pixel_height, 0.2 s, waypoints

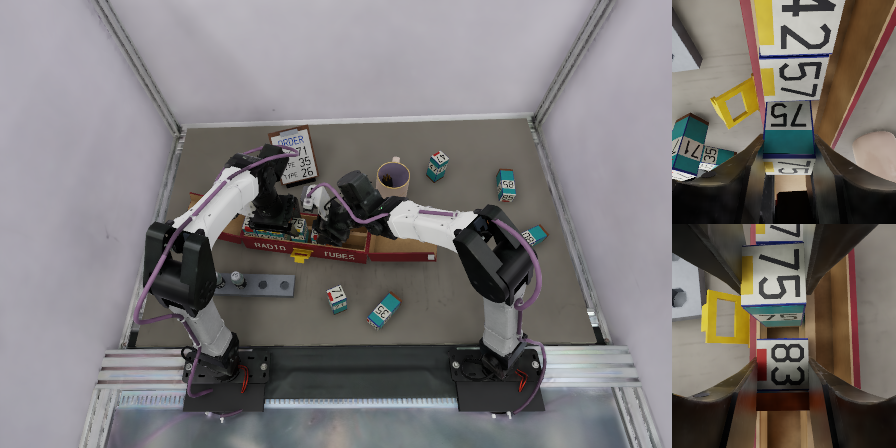R -79 875 464, -80 58 14, 17 1 99, 36. L -143 849 470, 7 100 5, 15 -6 99, 35. Camera 965, -4 87 49, 100 5 0

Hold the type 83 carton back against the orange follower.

R320233090500500500489 L295230092492501500489
